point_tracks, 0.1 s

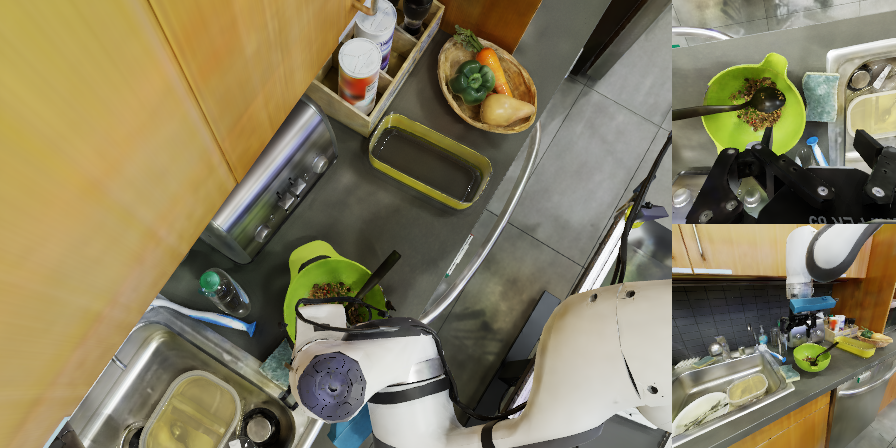R -31 217 977, -8 14 99, -67 72 -16, 87. Camera 1194, 0 -24 -97
0: (320.8, 368.9, 0.859)
1: (339.3, 336.4, 0.985)
2: (293.4, 387.6, 0.969)

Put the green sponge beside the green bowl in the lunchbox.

0: (318.4, 415.6, 0.889)
1: (331.5, 369.3, 1.014)
2: (281.7, 414.0, 1.000)
